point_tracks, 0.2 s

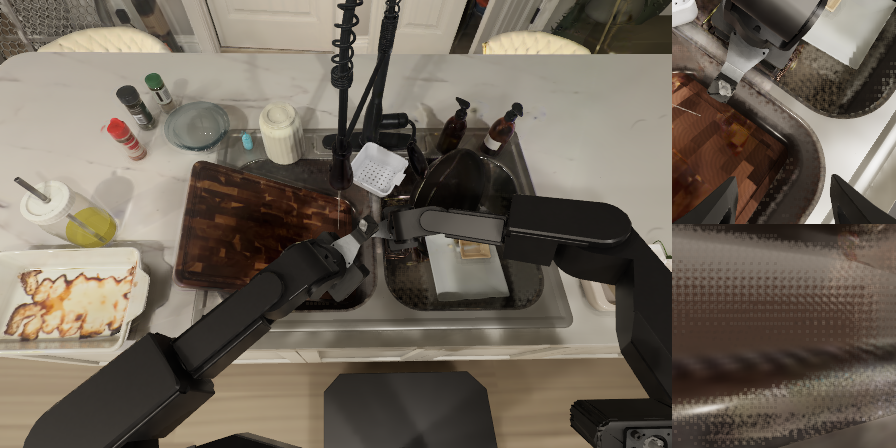R 152 12 898, 1 6 100, -15 -99 6, 46. L 31 72 645, 44 4 90, 63 70 -34, 50. Camera 950, 1 -43 -90
0: (403.2, 226.4, 0.778)
1: (396.7, 241.4, 0.896)
2: (392.6, 216.3, 0.900)
10: (321.9, 267.5, 0.538)
11: (364.8, 276.8, 0.634)
12: (340.6, 249.1, 0.657)

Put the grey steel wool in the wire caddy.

0: (402.8, 227.8, 0.780)
1: (396.3, 242.3, 0.898)
2: (392.3, 218.8, 0.902)
10: (322.0, 267.4, 0.538)
11: (364.9, 276.8, 0.634)
12: (340.7, 249.1, 0.657)
